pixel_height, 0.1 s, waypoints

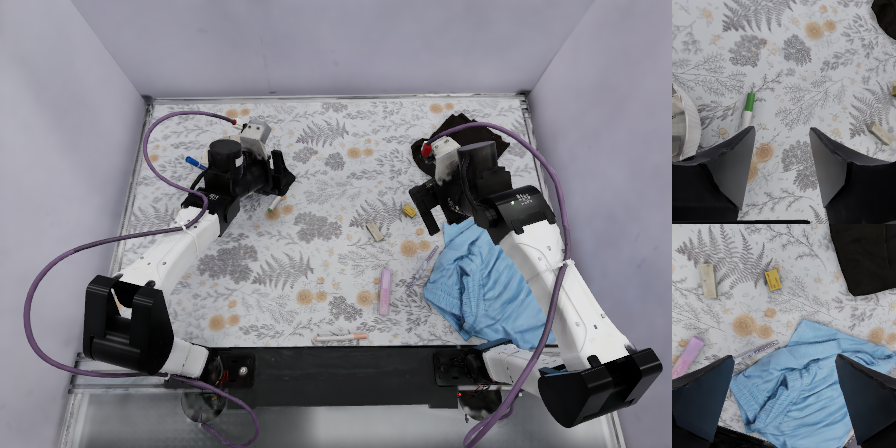R 220 705 318, -19 82 53, 86 -12 50, 93. L -136 759 426, 47 52 71, 88 -29 -37, 52. Camera 896, -1 93 37, 100 1 0

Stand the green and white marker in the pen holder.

R444206192500500500500 L292177096474507525501
